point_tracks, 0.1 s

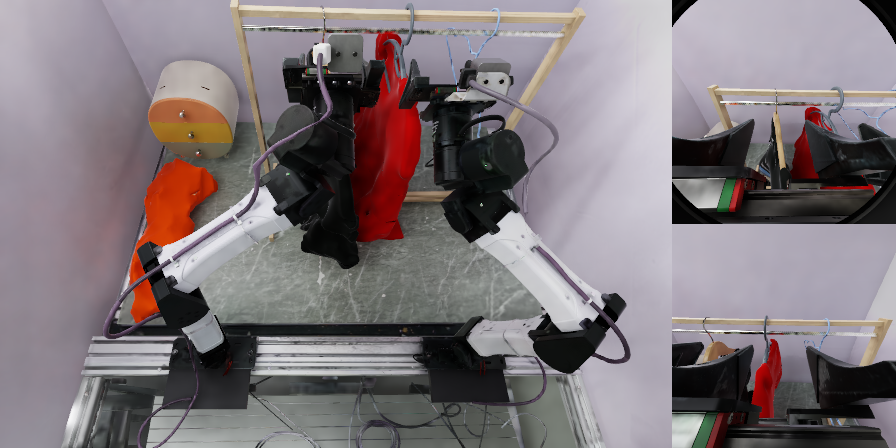R 170 -253 589, -2 -100 4, 100 -1 4, 87. L -7 -259 582, -2 -98 18, 100 -1 5, 87. Camera 949, 4 -50 -86
0: (444.4, 139.9, 0.584)
1: (409.1, 65.8, 0.587)
2: (475.3, 66.0, 0.591)
10: (332.6, 131.4, 0.560)
11: (365.1, 60.9, 0.585)
12: (297.6, 59.9, 0.580)

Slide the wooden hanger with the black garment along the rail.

0: (444.5, 139.9, 0.584)
1: (409.0, 65.8, 0.587)
2: (475.2, 65.9, 0.591)
10: (328.4, 134.4, 0.559)
11: (360.5, 64.2, 0.586)
12: (292.9, 63.0, 0.579)
